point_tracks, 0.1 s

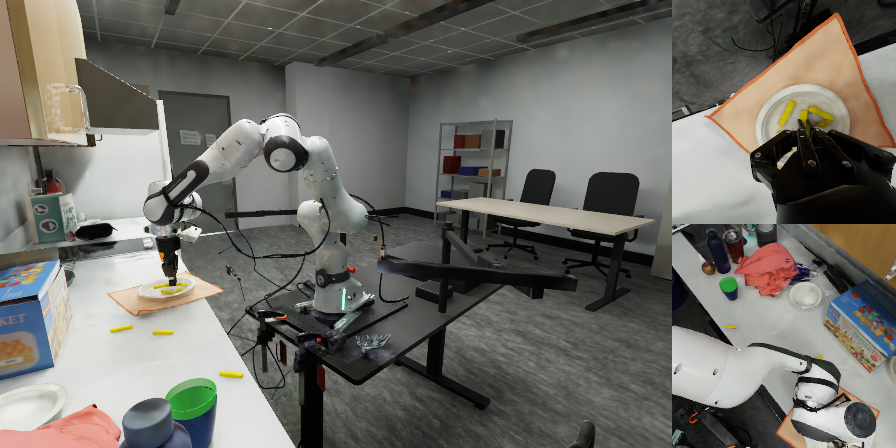R -563 200 1177, 2 98 19, 24 18 -95, 9. Camera 612, 0 -98 -21
0: (168.9, 248.3, 1.154)
1: (173.9, 280.5, 1.191)
2: (172.1, 283.4, 1.163)

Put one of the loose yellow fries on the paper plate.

0: (167.8, 248.4, 1.156)
1: (172.0, 280.7, 1.190)
2: (170.7, 282.8, 1.171)
